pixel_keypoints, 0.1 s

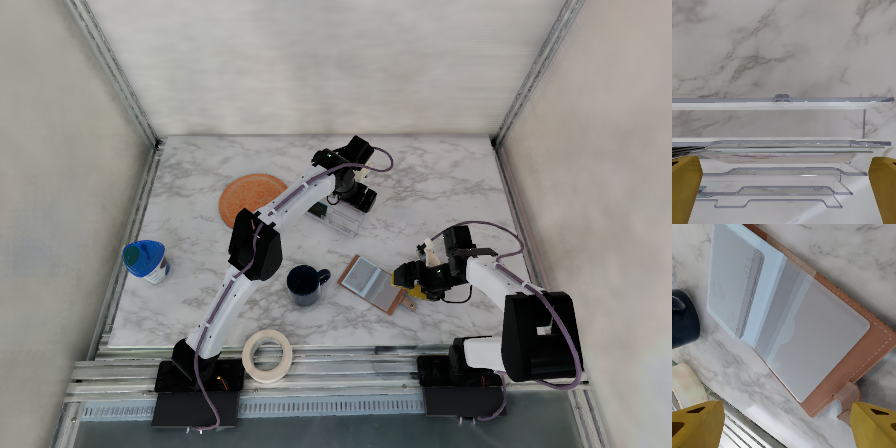R 170 161 971, -68 32 67, 73 41 54, 63. L 43 -76 1065, 19 19 96, 85 45 -25, 85. Camera 970, 2 -51 -86

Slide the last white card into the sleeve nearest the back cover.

R606578500555585498577603502 L507441492531467494502445492
